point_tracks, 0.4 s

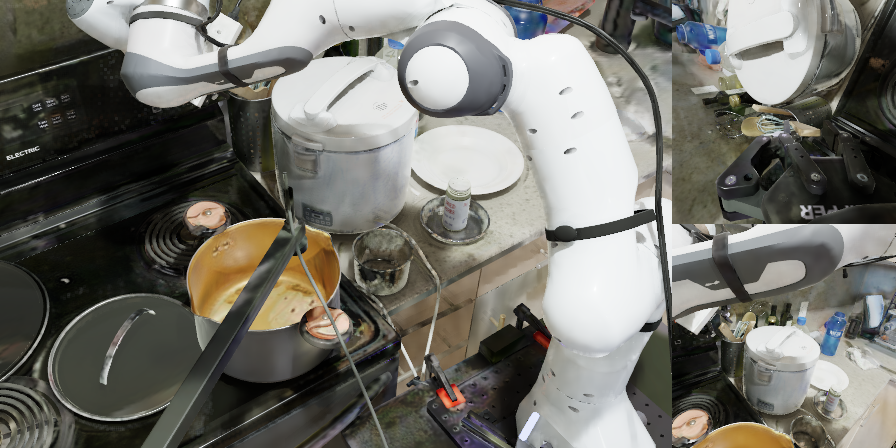R -182 -244 1258, 43 16 89, -48 87 8, 47. Camera 928, -1 -74 -68
0: (185.7, 55.3, 1.151)
1: (238.5, 63.0, 1.255)
2: (219.8, 98.1, 1.261)

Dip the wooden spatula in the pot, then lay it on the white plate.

0: (186.4, 55.8, 1.151)
1: (232.1, 76.1, 1.257)
2: (226.2, 86.7, 1.259)
